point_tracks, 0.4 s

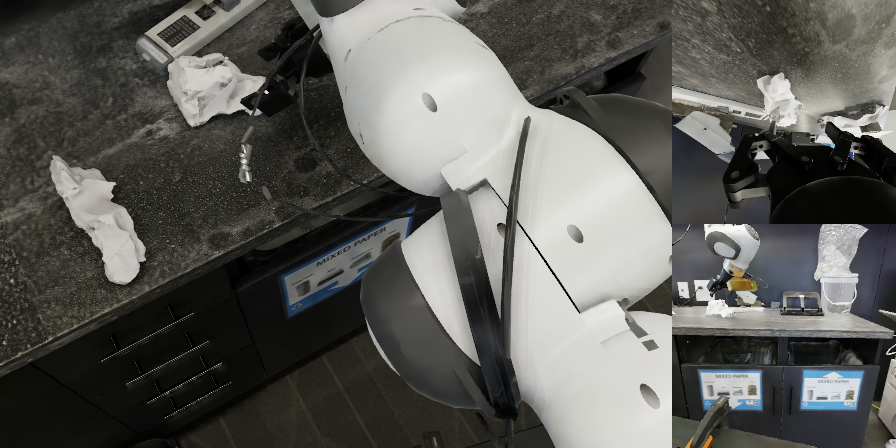R -118 -206 950, -71 18 68, -21 87 -45, 88. Camera 865, 0 -46 -89
0: (310.9, 50.8, 0.869)
1: (263.5, 52.6, 0.975)
2: (243.4, 110.4, 0.926)

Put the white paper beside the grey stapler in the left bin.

0: (284.5, 31.0, 0.894)
1: (242.2, 40.2, 1.003)
2: (225.3, 95.8, 0.953)
